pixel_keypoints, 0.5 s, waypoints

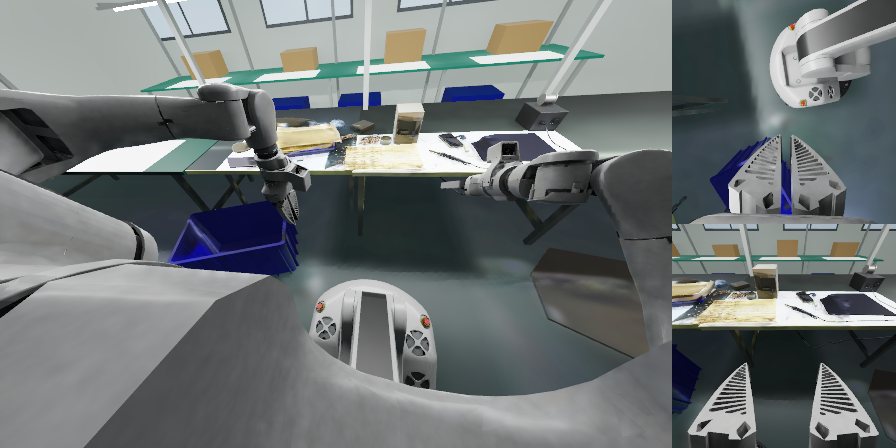R 437 -131 646, 16 -15 97, 99 5 -16, 119. L -144 -17 640, 9 66 75, -32 73 -60, 15. Base. Head 11 49. Camera 569, -9 -66 -75

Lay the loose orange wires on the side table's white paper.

R647440499605443499648444499 L448451502457497505460489495 B524492501
